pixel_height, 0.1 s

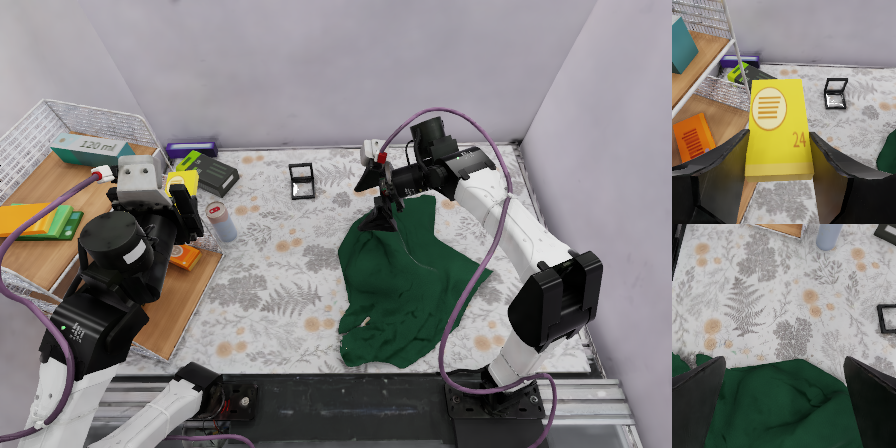R 33 629 454, -92 40 -3, -4 -3 100, 92. L -274 483 367, -8 12 99, 100 3 8, 48. Camera 903, -2 84 55, 100 3 0

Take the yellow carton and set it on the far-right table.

R344218282494480501500 L194198419505524497456
